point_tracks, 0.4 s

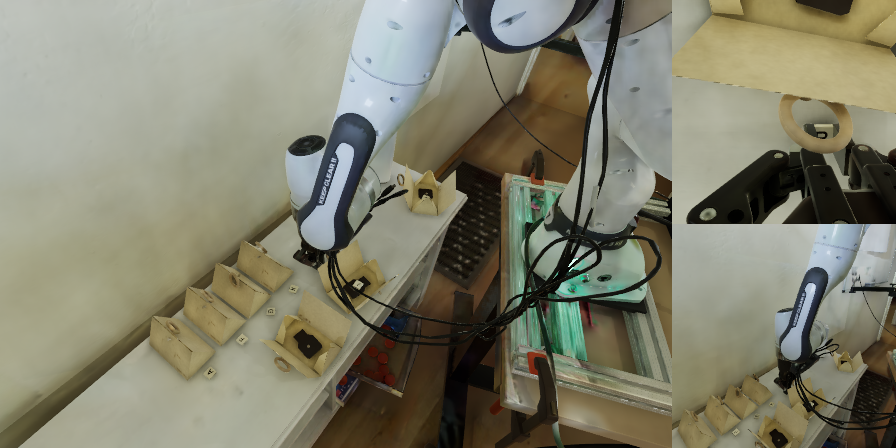R -44 92 911, 1 67 74, -60 60 -53, 17. Camera 764, 0 -66 -75
0: (315.0, 229.4, 0.821)
1: (322.5, 256.9, 0.920)
2: (313.0, 266.8, 0.901)

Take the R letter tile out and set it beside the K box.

0: (313.6, 230.6, 0.826)
1: (318.4, 260.1, 0.920)
2: (313.3, 265.4, 0.909)
